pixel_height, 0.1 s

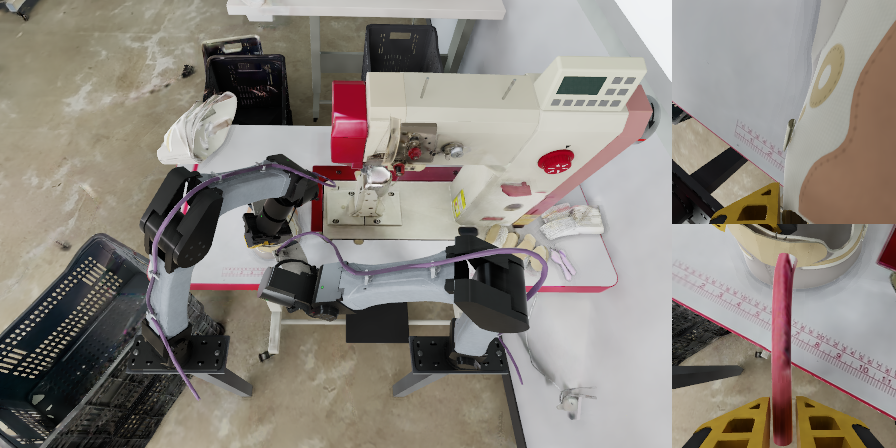R -75 773 297, -30 81 50, 88 3 48, 10. L -178 798 407, -45 88 -14, 81 47 35, 10. Camera 862, 2 86 50, 100 -2 0

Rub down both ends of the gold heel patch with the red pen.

R300285081499500495490 L256243064500500500490
